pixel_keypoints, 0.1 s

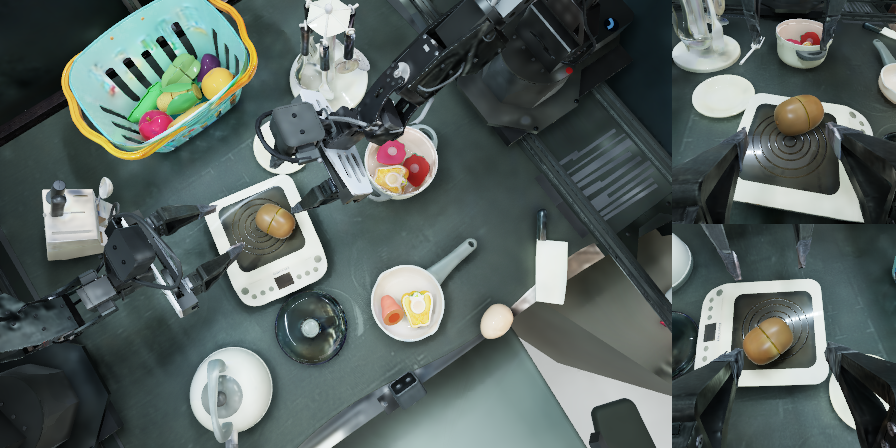R -68 -54 598, -70 45 56, -42 -89 19, 62. L -161 8 613, 78 -47 42, 59 78 -21, 62. Camera 716, 1 -17 -99

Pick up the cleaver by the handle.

R522372499472482503448406501 L307574489404544491374477495
